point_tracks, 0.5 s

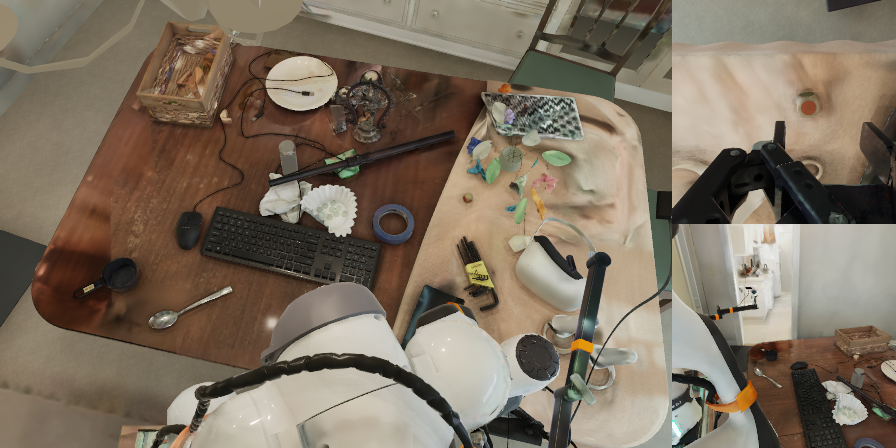R 298 347 1000, 0 45 89, -97 -20 10, 56. Camera 1130, 1 -45 -89
0: (493.8, 379.6, 0.893)
1: (495.1, 392.7, 0.996)
2: (459.1, 384.2, 1.004)

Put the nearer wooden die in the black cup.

0: (487.7, 385.9, 0.947)
1: (487.7, 397.3, 1.051)
2: (456.2, 389.8, 1.058)
